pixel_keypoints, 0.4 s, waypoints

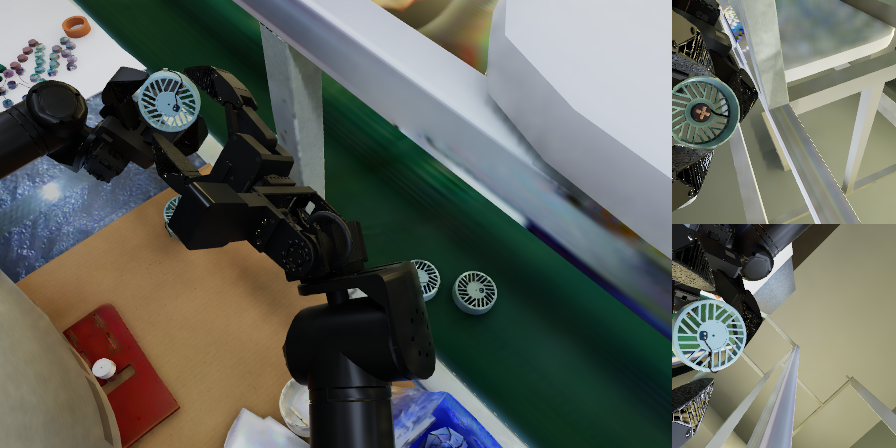R -186 -135 547, -69 -63 34, 53 -77 -35, 78. L -184 -139 549, 62 -13 -78, -69 -55 -46, 64. Camera 708, 0 -51 -86

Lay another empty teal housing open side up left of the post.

R402420486314386492356256482 L306357512322293532354330498
